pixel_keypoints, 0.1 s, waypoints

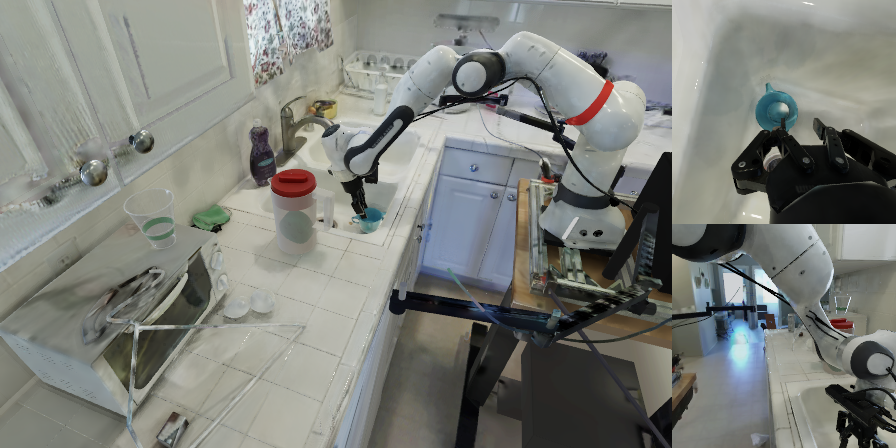R 104 -47 1448, 35 72 60, -10 67 -74, 54. Camera 780, 0 -78 -62

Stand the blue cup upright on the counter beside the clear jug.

R520452512530479514530501509
